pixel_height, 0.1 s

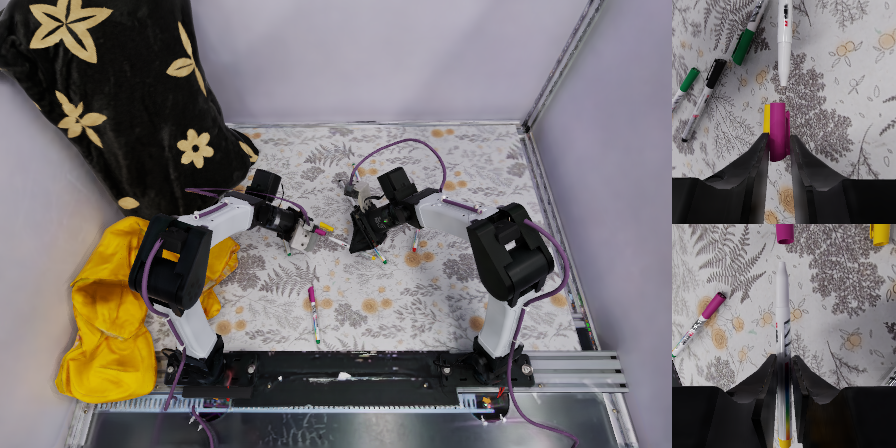R 30 899 457, -77 64 0, 41 50 77, 10. L -70 894 499, 80 60 0, -39 51 -77, 13. Camera 972, -1 87 50, 100 2 0

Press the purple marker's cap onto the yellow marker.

R354246073500500500490 L314231076499500501487
